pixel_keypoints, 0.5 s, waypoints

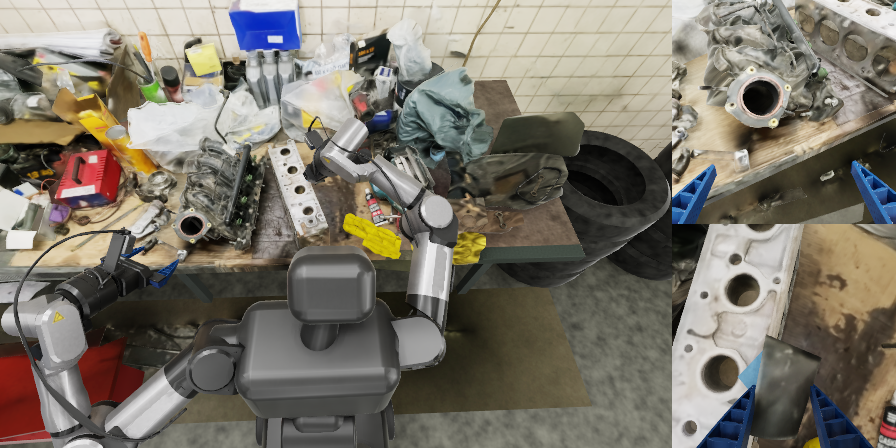R -54 -145 1092, -28 13 95, 83 -46 30, 41. L -455 84 889, 30 -36 88, 93 31 -19, 101. Camera 1044, 0 -52 -85

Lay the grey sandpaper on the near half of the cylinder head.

R480456473468471480474467469
